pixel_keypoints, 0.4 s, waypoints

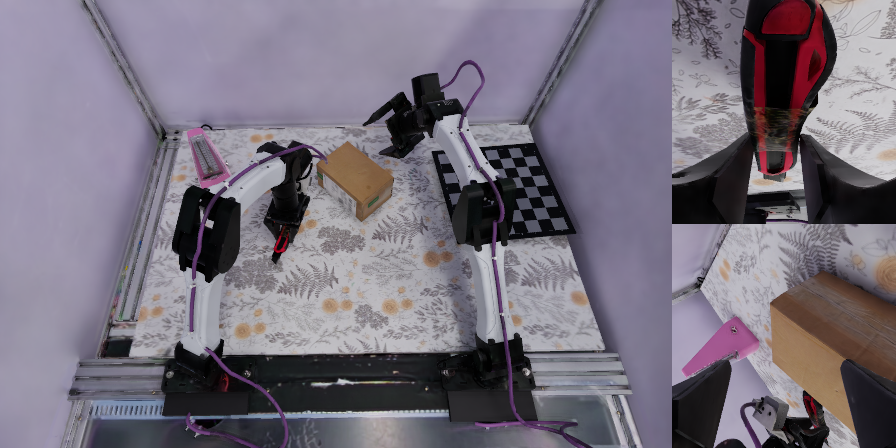R 107 -231 1068, -49 -6 87, 52 78 34, 84. L -130 27 1028, -1 55 84, 97 21 -13, 33. Camera 958, -1 -51 -86

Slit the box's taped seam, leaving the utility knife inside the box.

L414416434434457451418453449
